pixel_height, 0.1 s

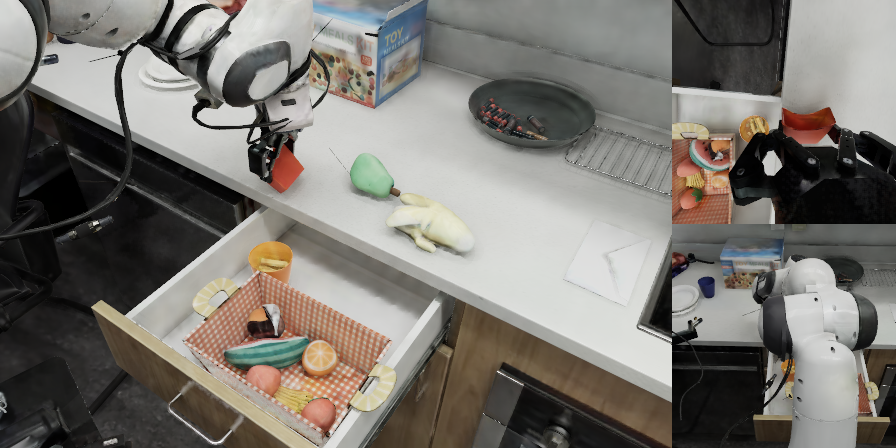R -103 569 800, -10 97 23, 47 -16 87, 70. Camera 811, 0 66 75, 100 0 0

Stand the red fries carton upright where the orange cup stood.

R274152260526521534460
